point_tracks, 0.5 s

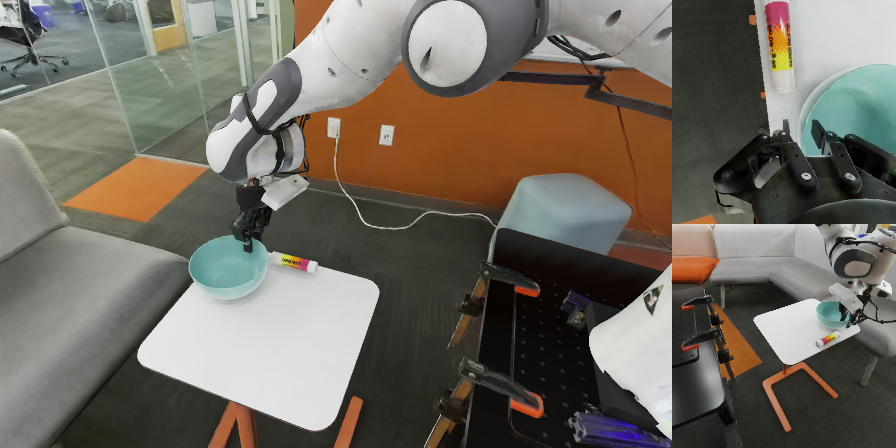R -201 48 829, -11 86 49, -39 42 -82, 35. Camera 610, 4 -79 -61
0: (252.5, 199.3, 0.770)
1: (259.5, 238.7, 0.852)
2: (246.0, 249.3, 0.807)

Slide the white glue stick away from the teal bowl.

0: (253.2, 198.5, 0.771)
1: (260.6, 238.0, 0.853)
2: (247.3, 248.6, 0.808)
